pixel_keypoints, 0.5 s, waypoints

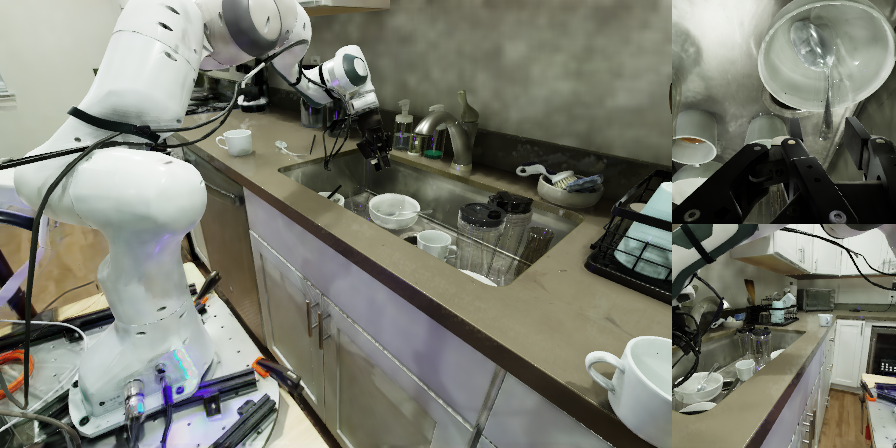R 143 -179 996, 32 93 17, 72 -35 60, 37. Camera 349, 0 -87 -50

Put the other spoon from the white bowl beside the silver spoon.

R566405501574466491586456498
